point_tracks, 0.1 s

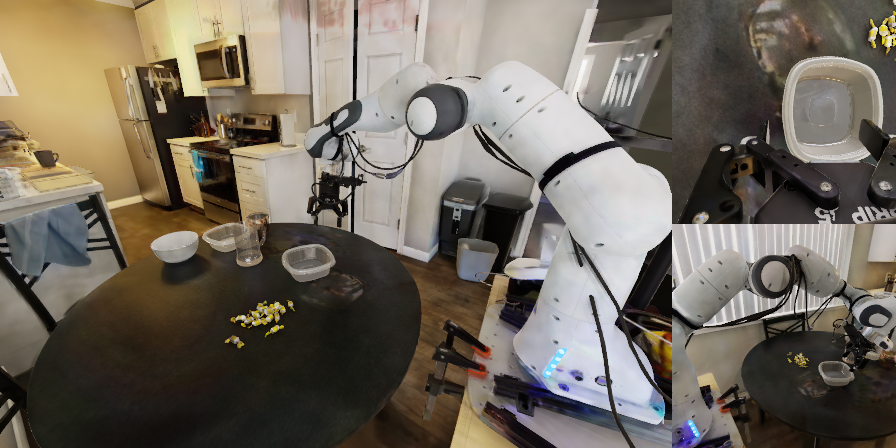R -30 12 986, -4 100 1, -89 -3 -45, 87. Camera 564, -1 -91 -41
0: (328.9, 193.8, 0.986)
1: (340.9, 227.9, 1.011)
2: (313.5, 227.1, 0.962)

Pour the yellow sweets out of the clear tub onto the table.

0: (328.7, 195.1, 0.984)
1: (341.3, 229.1, 1.008)
2: (313.7, 228.8, 0.962)
